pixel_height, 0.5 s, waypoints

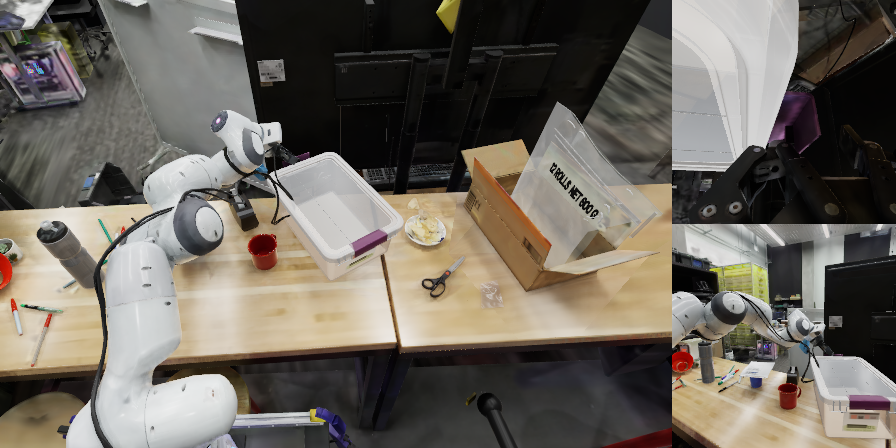R -146 828 1046, 51 74 45, -67 1 74, 48. Camera 976, 1 75 66, 100 -1 0

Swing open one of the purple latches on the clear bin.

R293158147501499500500
